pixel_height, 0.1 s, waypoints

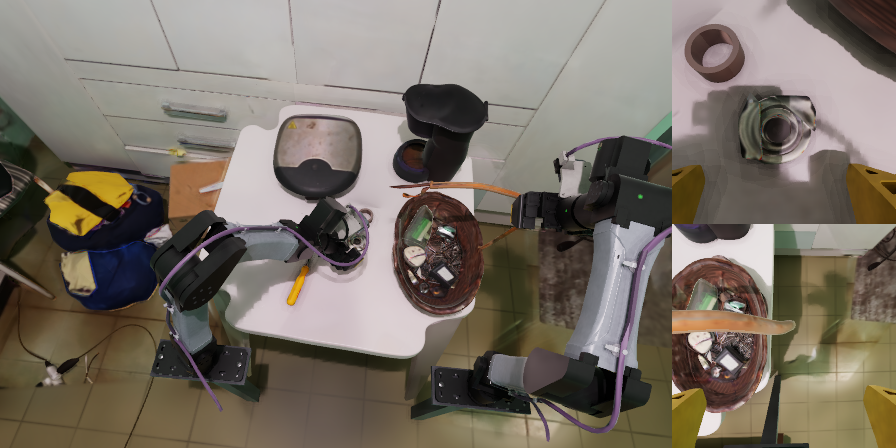R 406 654 375, 4 90 43, 99 0 -10, 93. L 42 925 452, 52 78 34, 55 0 -83, 80. Camera 965, 1 88 48, 100 -1 0

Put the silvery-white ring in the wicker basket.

R548217312 L351239046505502495501
